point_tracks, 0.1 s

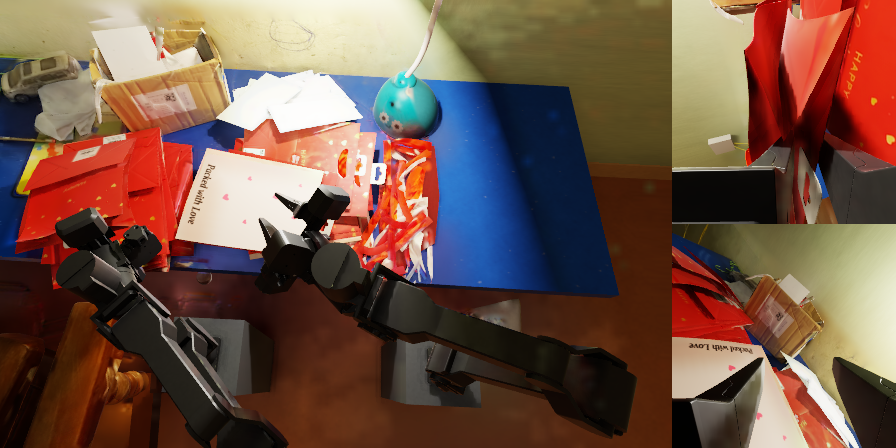R -96 -20 662, -65 -64 42, 55 -77 -33, 45. L -428 6 765, -55 -63 55, 7 62 78, 11. Camera 872, 0 -35 -94
0: (323.5, 263.6, 0.612)
1: (263.0, 227.2, 0.673)
2: (284.3, 193.8, 0.651)
10: (112.0, 274.2, 0.699)
11: (98.3, 232.4, 0.777)
12: (89.4, 221.7, 0.753)

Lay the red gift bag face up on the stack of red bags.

0: (323.5, 263.7, 0.612)
1: (263.1, 227.1, 0.672)
2: (284.3, 193.9, 0.651)
10: (112.3, 274.2, 0.699)
11: (97.1, 230.6, 0.773)
12: (91.3, 223.7, 0.757)
